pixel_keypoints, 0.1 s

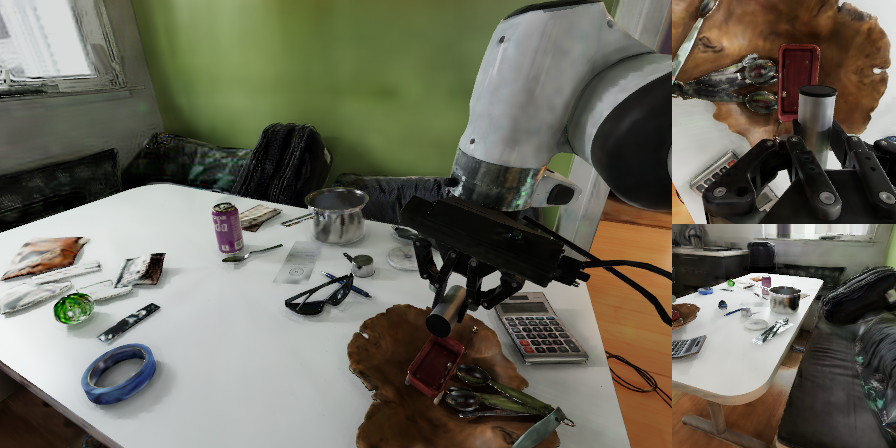R 156 113 454, -7 86 51, -79 -36 50, 31. Camera 433, -3 -90 -43

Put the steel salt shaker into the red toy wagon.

R640524474622642494607630461
